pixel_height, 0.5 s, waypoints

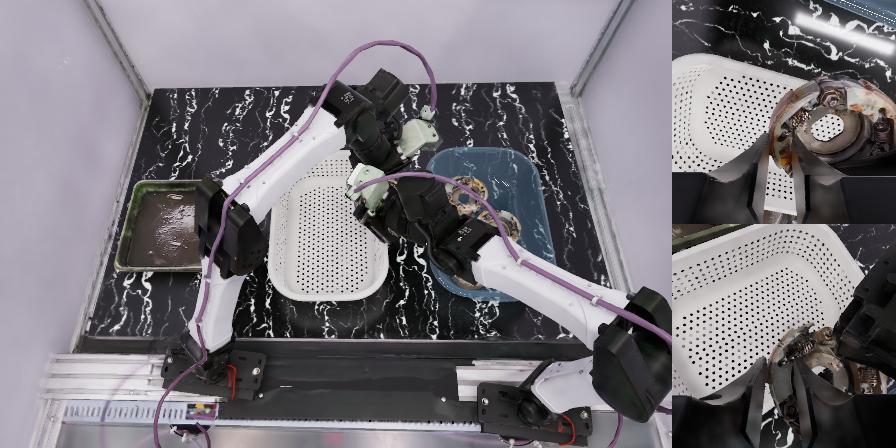R 21 770 439, -68 47 57, 53 -23 82, 24. L 43 773 508, 38 92 11, 29 0 -96, 19. Camera 973, -4 88 48, 100 4 0

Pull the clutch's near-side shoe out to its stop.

R370212225497522503517 L376182199501496501481
